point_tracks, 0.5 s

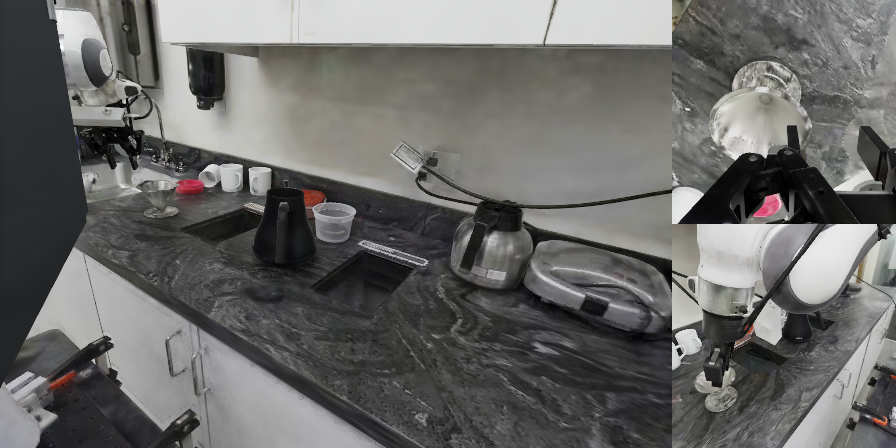R -557 -156 875, -9 78 62, -99 1 -15, 48. Camera 380, 7 -92 -38
0: (108.5, 120.2, 0.801)
1: (137.7, 164.9, 0.880)
2: (109.7, 164.5, 0.870)

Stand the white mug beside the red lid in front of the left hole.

0: (51.9, 127.7, 0.807)
1: (85.3, 170.7, 0.890)
2: (55.8, 170.2, 0.876)
